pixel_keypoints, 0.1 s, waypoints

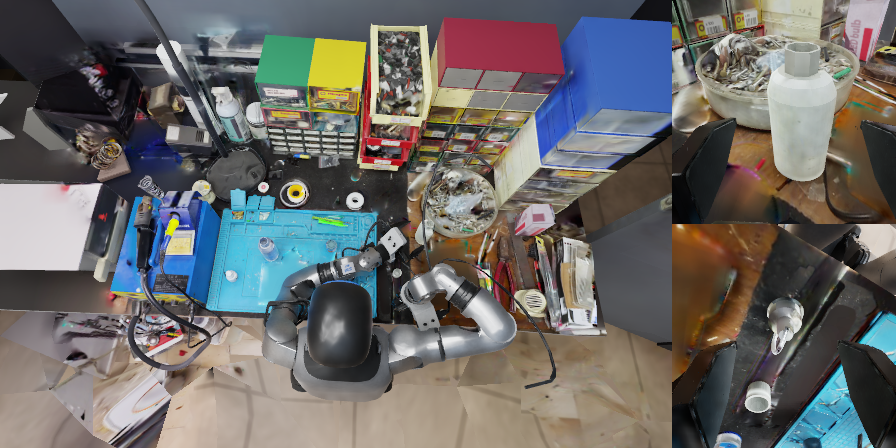R 182 200 940, 0 38 93, -91 38 -16, 57. L 217 28 995, 85 -44 29, 51 80 -31, 72. Camera 1007, 0 -36 -93

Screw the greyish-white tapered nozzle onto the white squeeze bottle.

R577602524582606521554625521 L549542504593530505575493502
